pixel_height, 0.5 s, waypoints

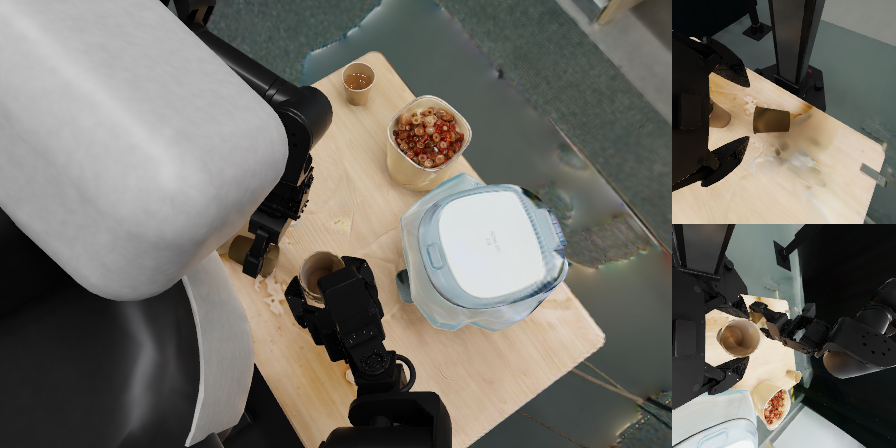R -24 781 171, -30 65 70, 92 0 40, 70. L -131 954 235, -21 94 -26, 38 33 87, 92. Camera 1041, 0 95 30, 100 0 0

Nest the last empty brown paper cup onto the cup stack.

R314261220501499500487 L268260053512501495501
